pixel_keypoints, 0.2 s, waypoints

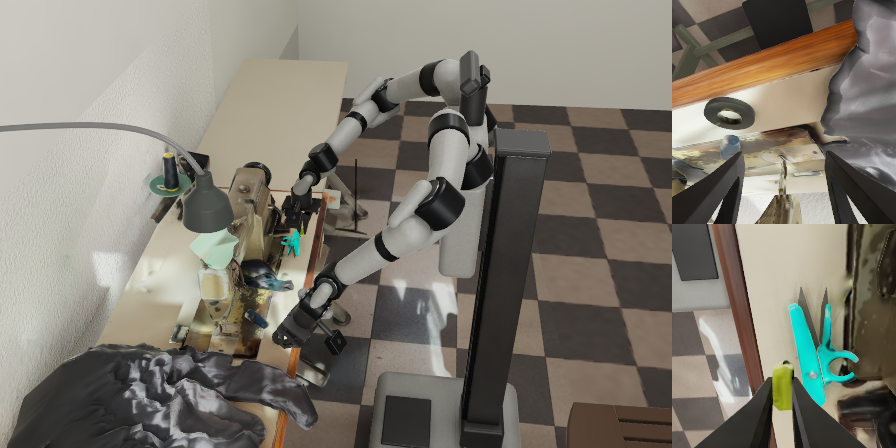R -94 17 2047, 0 83 55, -98 -11 16, 12. L -105 259 1665, -40 58 71, -47 53 -71, 51. Camera 1237, 0 -83 -56

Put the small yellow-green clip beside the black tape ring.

R464463489469517491462516490 L474629500446684498463653501
